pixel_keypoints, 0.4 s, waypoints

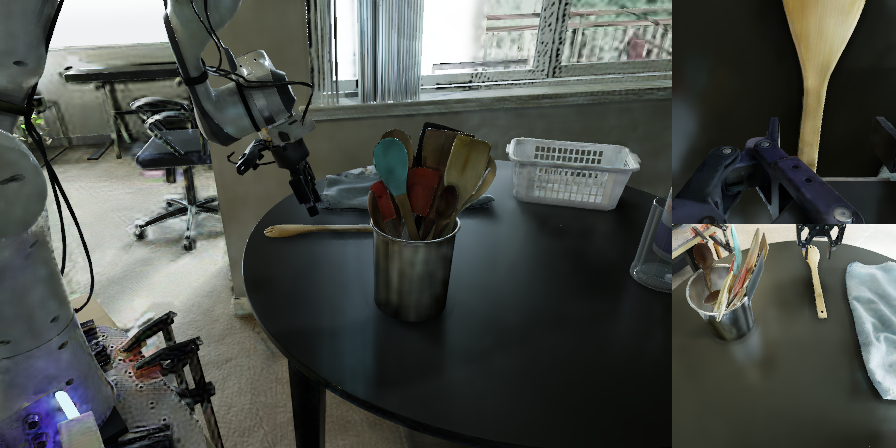R -46 -40 1038, 38 83 41, 3 -45 89, 66. Camera 497, -3 -89 -45

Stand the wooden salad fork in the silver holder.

R460438522479518525482494518
